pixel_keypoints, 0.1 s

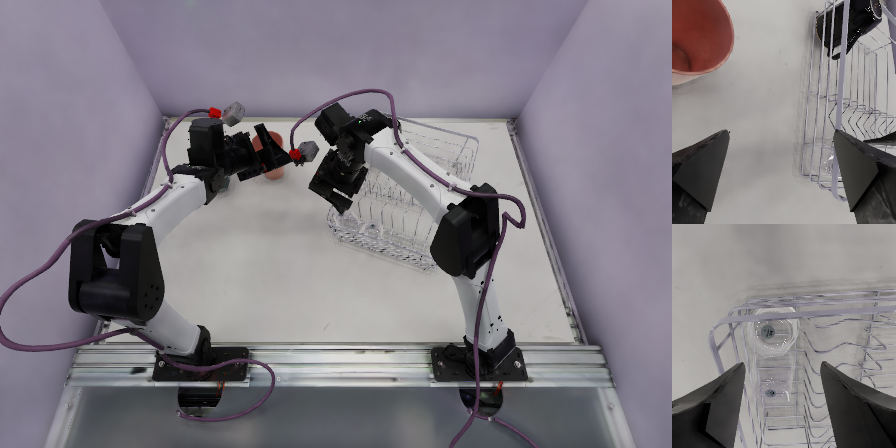R 20 -62 840, -27 35 90, 40 -81 44, 61. L -149 -151 854, 53 -40 75, 77 -14 -62, 87. Camera 855, 0 -49 -87

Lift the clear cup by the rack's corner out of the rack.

R518433527503494521514451525 L403429500455398497424415502
